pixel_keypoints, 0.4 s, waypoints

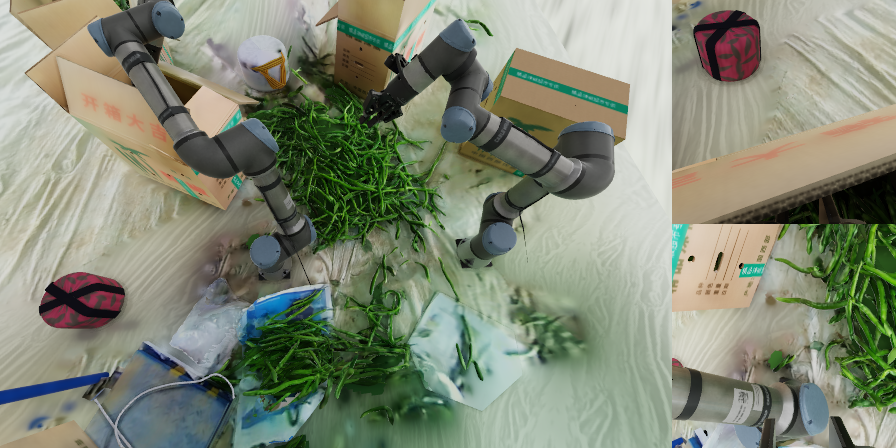R 93 -313 827, -63 38 68, 76 11 64, 33. L -659 -437 900, -52 72 46, -74 -64 18, 21. Camera 1208, 3 -37 -93

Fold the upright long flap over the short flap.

R561306500525344504535351497 L299251463290303464296312466
